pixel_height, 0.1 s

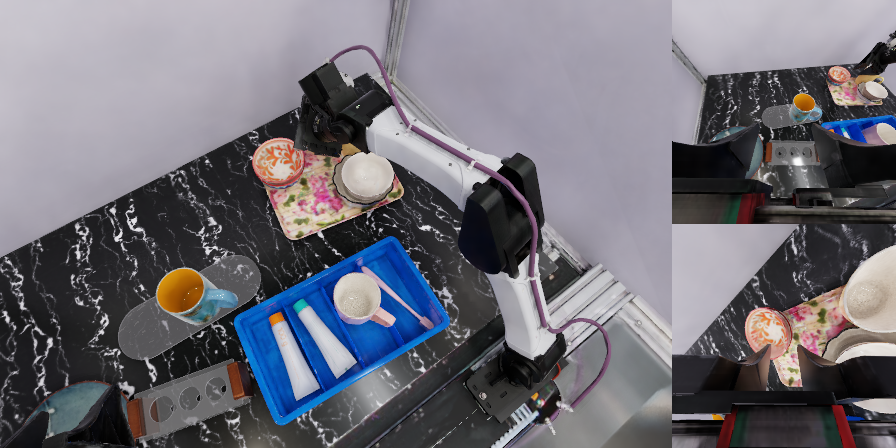R -59 630 476, -36 75 55, 91 41 5, 41. L -309 477 -17, -31 22 93, 93 -12 34, 85. Camera 757, 0 91 42, 100 0 0

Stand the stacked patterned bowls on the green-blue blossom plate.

R307149116499500500501 L072409280
